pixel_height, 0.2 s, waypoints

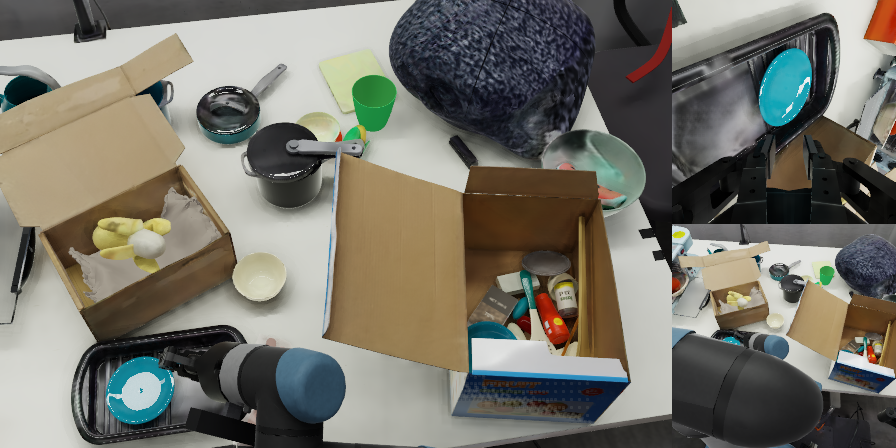R -213 969 398, -66 66 35, -71 -71 -1, 26. Camera 1052, 0 84 54, 100 0 0

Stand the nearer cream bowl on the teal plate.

R175355118500500500501
